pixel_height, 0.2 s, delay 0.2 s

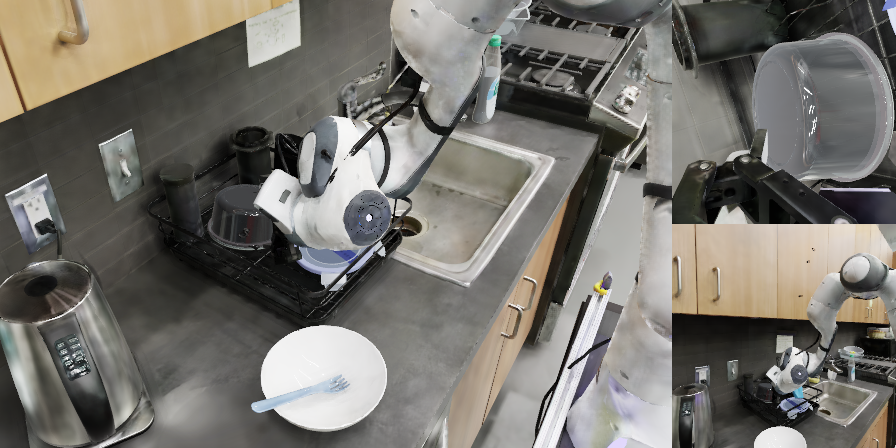R -128 605 820, -49 52 70, 17 84 -51, 89. Camera 726, 0 60 80, 100 0 0

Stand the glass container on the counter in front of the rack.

R261228101502504510500
